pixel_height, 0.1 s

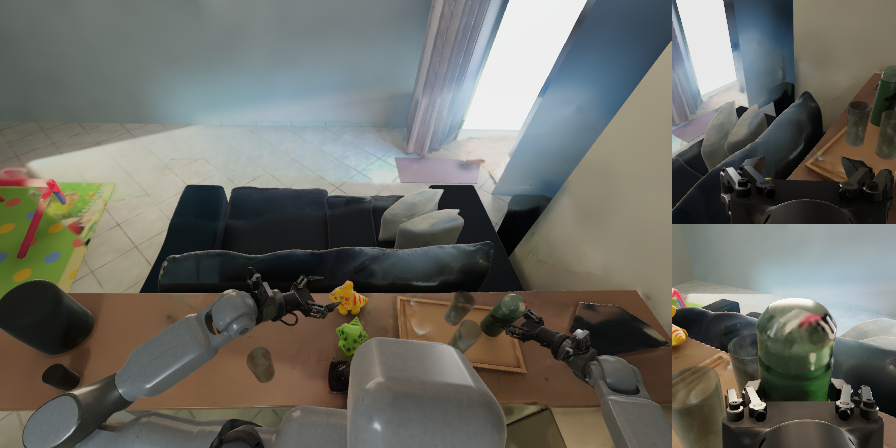R 556 941 460, -48 45 76, 85 0 53, 68. L 9 796 447, 77 42 48, 53 0 -85, 88. Camera 1104, 2 75 66, 100 -3 0

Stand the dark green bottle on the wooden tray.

R502316157499501499459 L332291307500500500501
